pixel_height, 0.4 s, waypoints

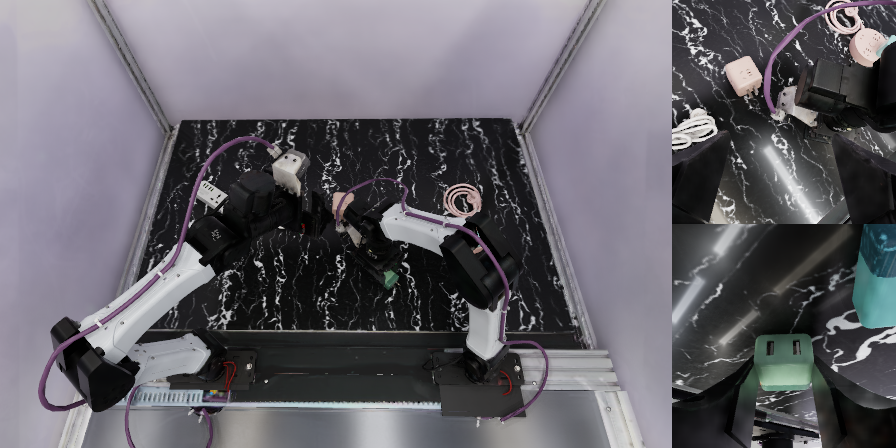R 112 935 384, 1 100 -1, 71 0 70, 41. L -60 688 437, 60 43 68, 79 -21 -57, 86. Camera 955, -1 87 50, 100 2 0

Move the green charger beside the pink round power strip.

R390266050500490500484 L313207267
